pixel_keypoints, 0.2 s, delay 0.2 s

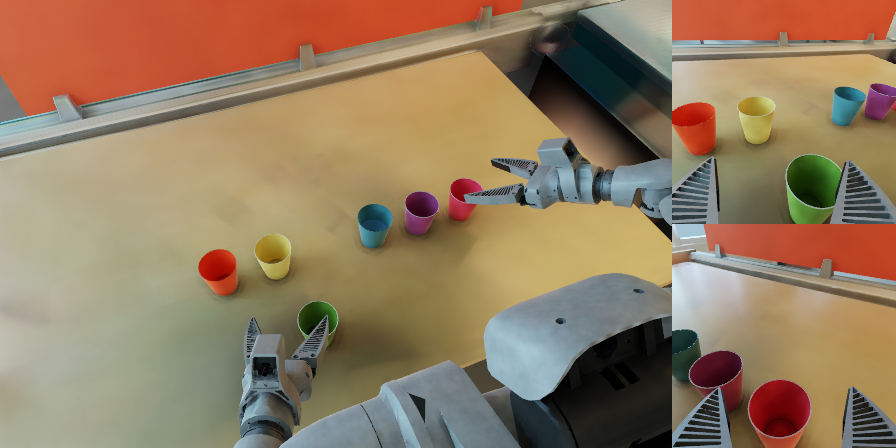R 326 -97 1032, -67 -10 73, 60 -65 46, 118. L -83 176 824, 4 -41 91, 100 -3 -5, 119. Camera 903, 0 -60 -80

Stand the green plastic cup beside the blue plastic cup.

R720443466648472465677411472 L463725504514668502440651509
